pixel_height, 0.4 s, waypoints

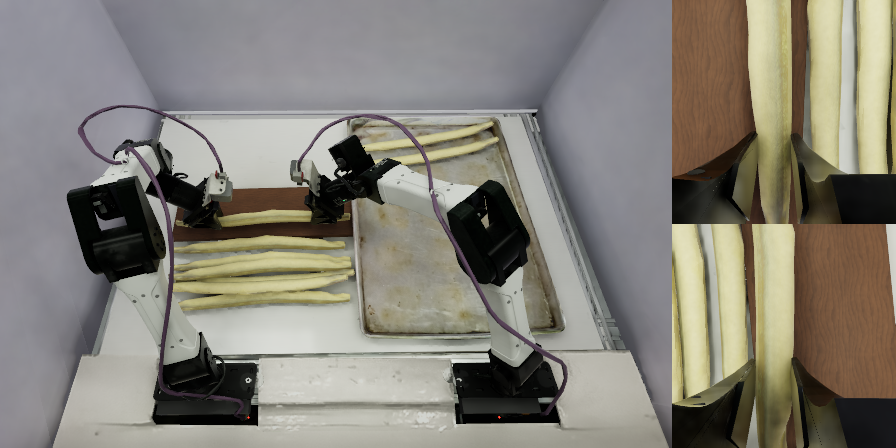R -50 784 475, -77 64 2, 5 3 100, 27. L -278 798 470, 67 74 3, 8 -3 -100, 26. Camera 859, 1 87 50, 100 -1 0

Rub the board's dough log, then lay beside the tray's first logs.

R311217049503499506485 L220221042501497500486
